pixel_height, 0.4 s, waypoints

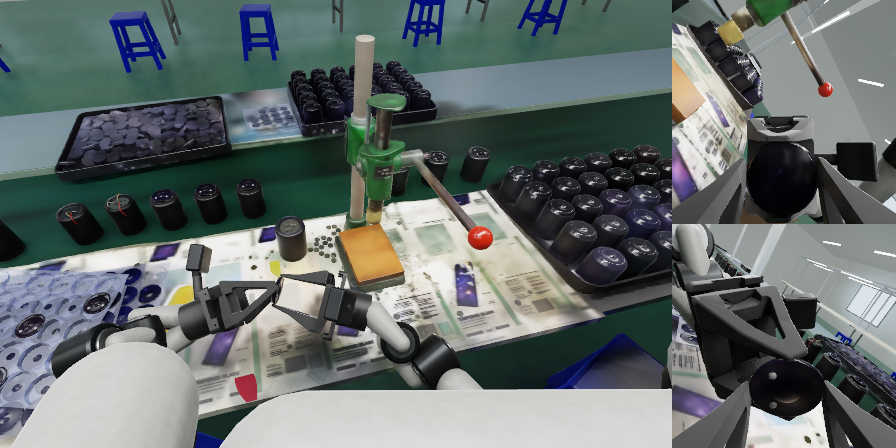R -83 445 287, -97 -13 20, 24 -49 84, 44. L -101 440 289, 92 -18 34, 2 -86 -51, 44. Base. Camera 583, 0 72 70, 100 0 0

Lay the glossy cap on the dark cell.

R284292138500500500493 L272289142500500500515 B500500500
